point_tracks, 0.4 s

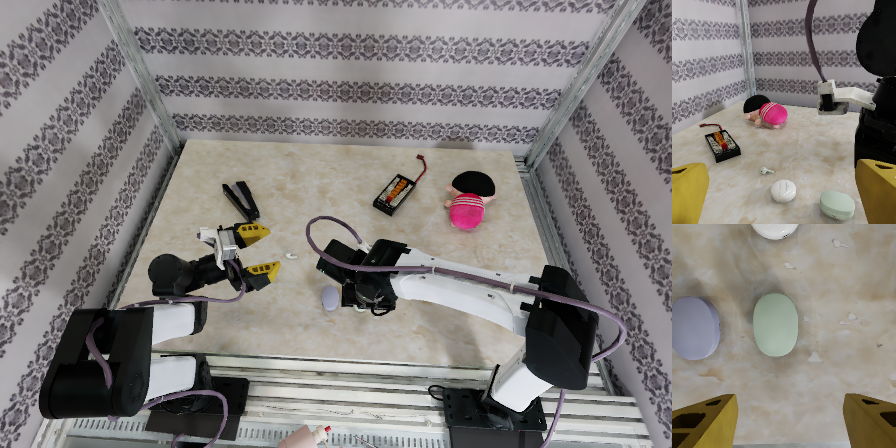R 69 158 774, 4 32 95, 100 4 -5, 53. L -133 49 711, 93 -33 13, 35 78 -53, 74. Camera 837, 1 -57 -82
0: (370.7, 288.7, 0.660)
1: (350.9, 296.0, 0.776)
2: (384.7, 297.5, 0.772)
10: (211.0, 269.6, 0.696)
11: (275.7, 268.4, 0.687)
12: (264.1, 230.2, 0.736)

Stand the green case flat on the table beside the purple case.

0: (374.4, 284.6, 0.638)
1: (352.1, 290.9, 0.754)
2: (386.7, 292.9, 0.752)
10: (211.0, 269.5, 0.696)
11: (275.7, 268.3, 0.687)
12: (264.0, 230.2, 0.736)
